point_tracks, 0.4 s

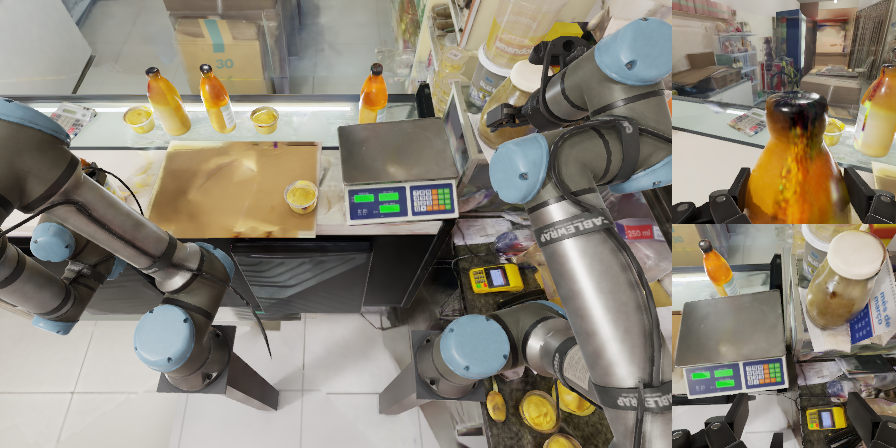R 353 -189 730, 3 1 100, 100 2 -3, 88. L -691 -147 993, -31 -64 70, 95 -28 17, 83. Camera 956, 1 -51 -86
0: (549.1, 108.5, 0.610)
1: (488.0, 127.5, 0.731)
2: (543.3, 128.5, 0.729)
10: (69.5, 195.4, 0.909)
11: (98.5, 164.3, 1.002)
12: (57.5, 174.0, 0.985)

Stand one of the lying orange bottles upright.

10: (71.2, 200.3, 0.910)
11: (91.2, 168.9, 0.996)
12: (65.5, 175.0, 0.985)
